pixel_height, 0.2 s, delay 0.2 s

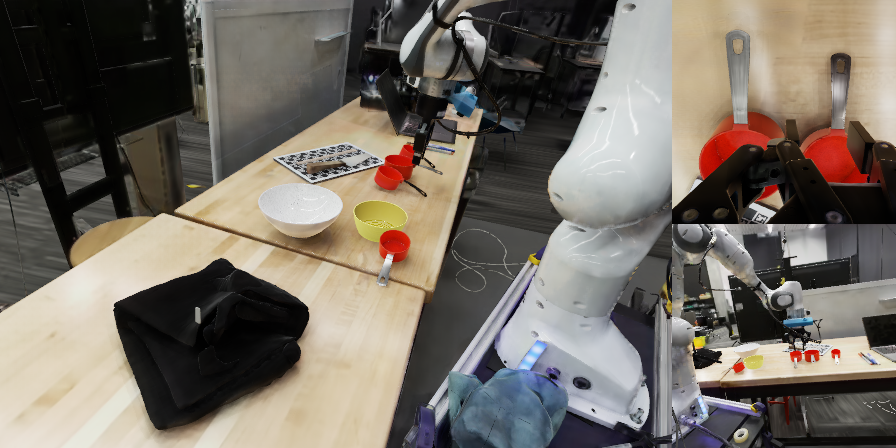R 252 378 975, -3 100 1, -37 0 -93, 42. Camera 469, 4 53 85, 100 -8 0

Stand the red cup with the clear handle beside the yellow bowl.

R423151094499500496499
